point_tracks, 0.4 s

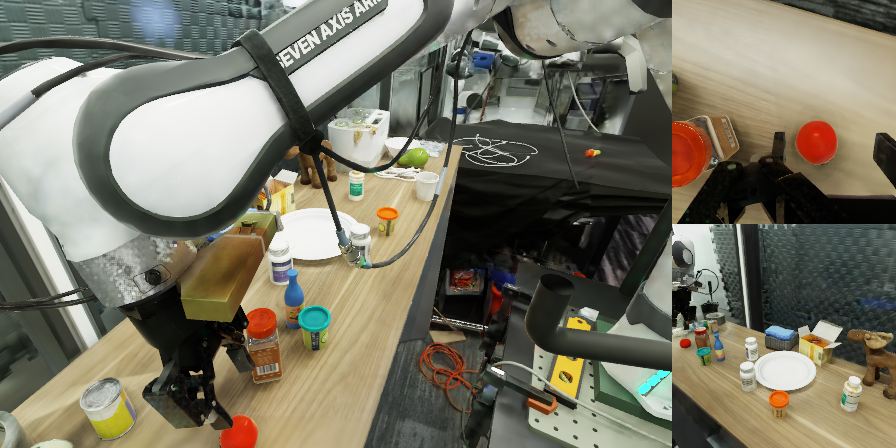R -111 187 403, 33 84 44, -12 50 -86, 63. Camera 470, 0 -85 -52
0: (179.2, 313.8, 0.351)
1: (247.9, 362.3, 0.439)
2: (220.7, 429.7, 0.368)

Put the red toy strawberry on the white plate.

0: (175.9, 328.8, 0.359)
1: (245.4, 370.4, 0.449)
2: (218.7, 439.3, 0.378)
